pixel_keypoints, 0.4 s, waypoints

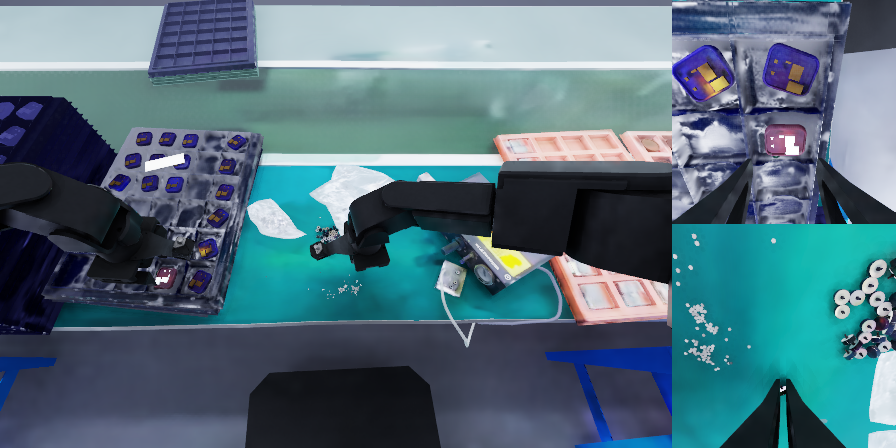R 58 78 638, 1 51 86, -21 -84 50, 4. L -315 77 518, 0 51 86, -6 86 -51, 49. Base. Camera 603, 1 -50 -87

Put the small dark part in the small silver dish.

R529510470526558477524547472 L276517500312596497328537503 B500500500
